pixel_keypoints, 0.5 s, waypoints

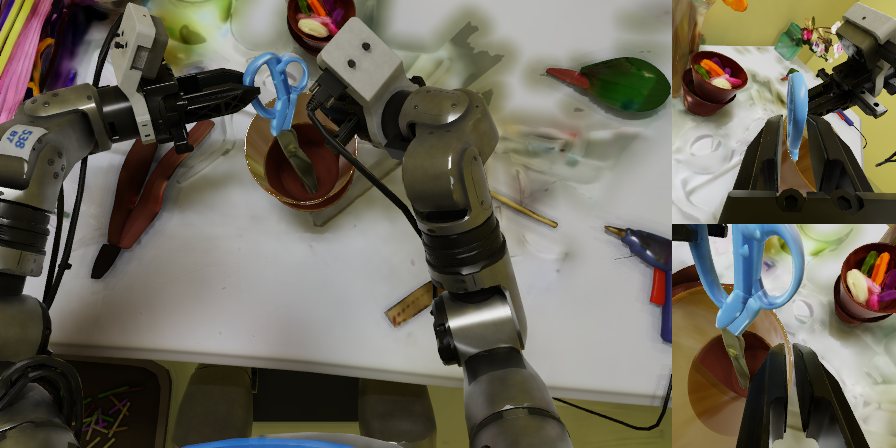R -7 -121 609, -63 -26 73, 60 -76 24, 6. L -85 -129 567, 93 -27 27, 38 66 -65, 17. Camera 704, 6 -13 -99

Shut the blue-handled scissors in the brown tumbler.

R579346500488333501499312499 L276330492416314478398265505
